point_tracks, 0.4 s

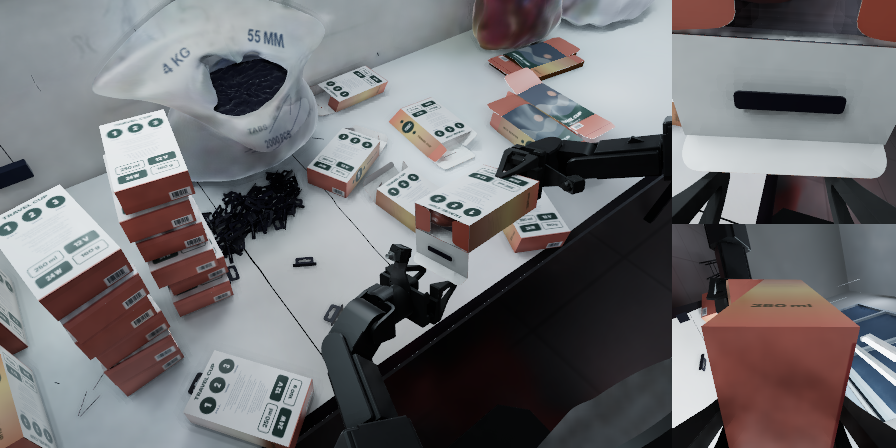R 304 -65 837, -77 41 -49, -12 -85 -52, 55. L 180 97 812, 78 -34 53, 62 30 -72, 67. Camera 832, -1 -66 -75
0: (536.6, 166.1, 0.896)
1: (499.6, 206.4, 0.856)
2: (502.2, 170.6, 0.817)
10: (388.3, 307.8, 0.749)
11: (455.9, 287.8, 0.781)
12: (418.0, 269.3, 0.844)

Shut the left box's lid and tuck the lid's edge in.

0: (536.7, 166.6, 0.896)
1: (499.8, 205.9, 0.855)
2: (502.3, 172.3, 0.819)
10: (396.0, 305.1, 0.756)
11: (463.4, 277.0, 0.776)
12: (424.8, 257.2, 0.838)
